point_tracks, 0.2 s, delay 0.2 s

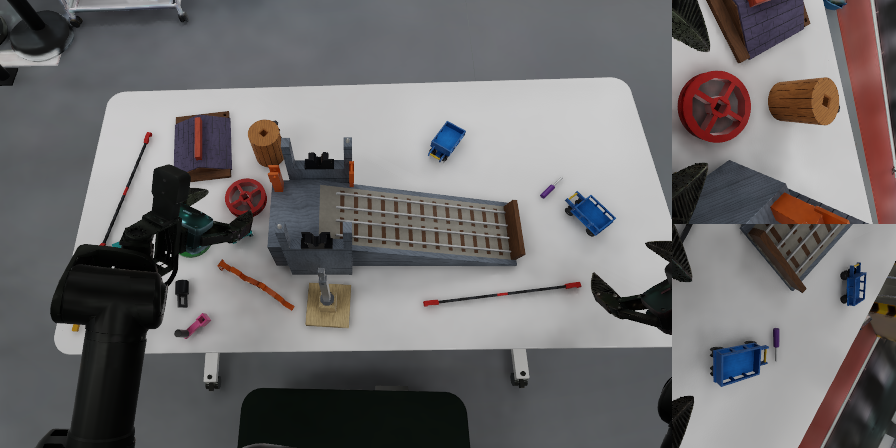R 485 53 808, -15 -46 87, 84 -53 -13, 95. L -200 -47 900, 39 -39 83, 89 40 -23, 95. Camera 860, -4 -39 -92
0: (666.6, 295.4, 0.703)
1: (583.5, 271.4, 0.815)
2: (643.8, 237.3, 0.800)
10: (193.7, 223.5, 0.800)
11: (258.6, 211.3, 0.887)
12: (209.3, 188.3, 0.913)

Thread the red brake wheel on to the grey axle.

10: (198.2, 222.2, 0.807)
11: (261.1, 209.9, 0.896)
12: (211.6, 187.6, 0.920)
